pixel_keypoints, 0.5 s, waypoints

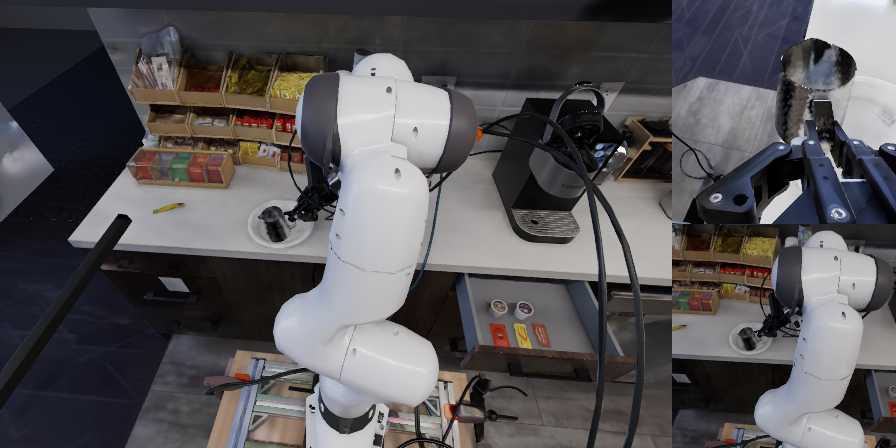R -130 -23 991, -77 50 40, -13 -73 66, 15. Camera 852, 0 -67 -74

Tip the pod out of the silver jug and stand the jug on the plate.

R510463464480502476480494466
